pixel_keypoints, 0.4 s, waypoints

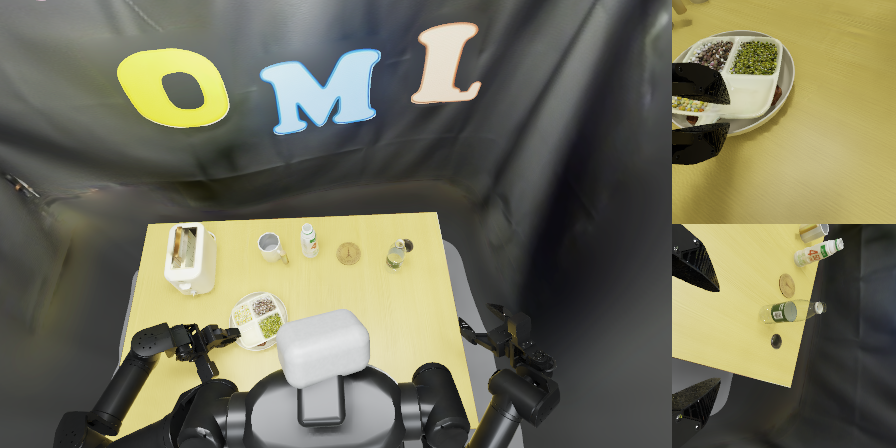R 408 260 1152, -35 -39 85, 91 -37 20, 92. L -340 387 1302, 41 22 88, -76 61 20, 20. Camera 1389, -1 -47 -88

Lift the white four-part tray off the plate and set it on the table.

L382670517402671515408665516
